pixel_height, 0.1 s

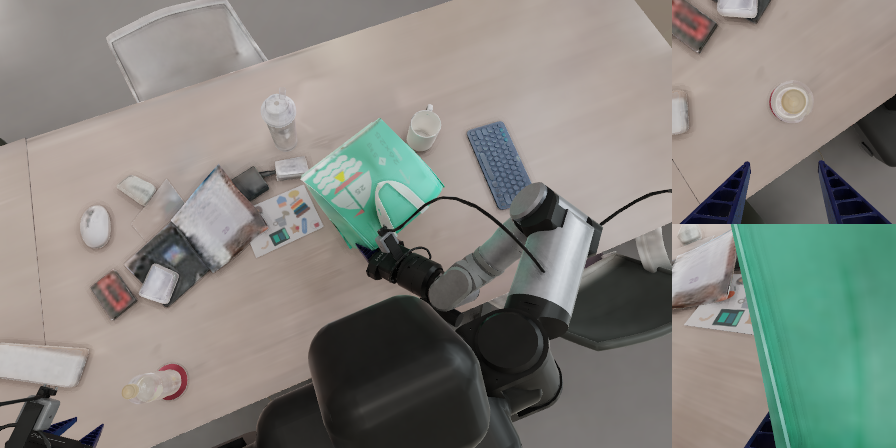R 61 1024 248, -71 47 52, 66 20 73, 5. L -452 796 -141, 8 93 37, 98 0 -22, 50. Camera 1119, 0 96 29, 100 0 0

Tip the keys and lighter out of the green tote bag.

R360244090506497508495 L086425323500500500501
